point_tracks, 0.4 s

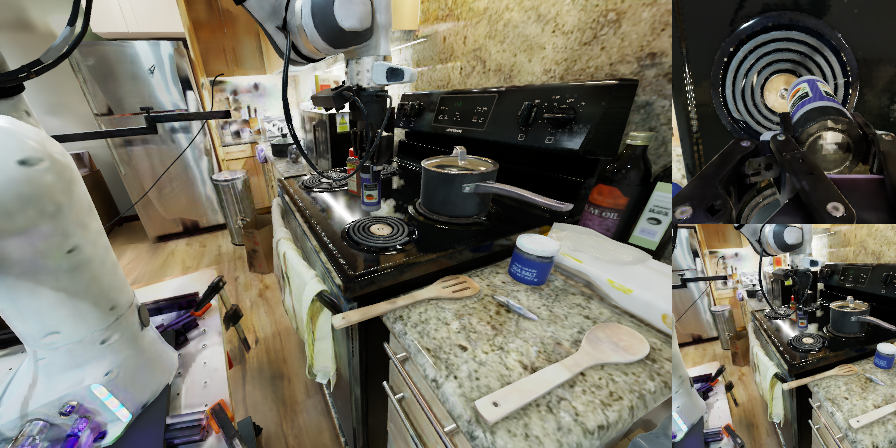R 76 -109 576, 8 90 44, -35 -39 85, 46. Camera 356, -7 -89 -45
0: (369.3, 116.1, 0.523)
1: (377.9, 178.1, 0.548)
2: (364.0, 171.4, 0.604)

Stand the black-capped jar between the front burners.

0: (357.5, 122.1, 0.590)
1: (361.2, 175.3, 0.632)
2: (356.9, 173.0, 0.653)
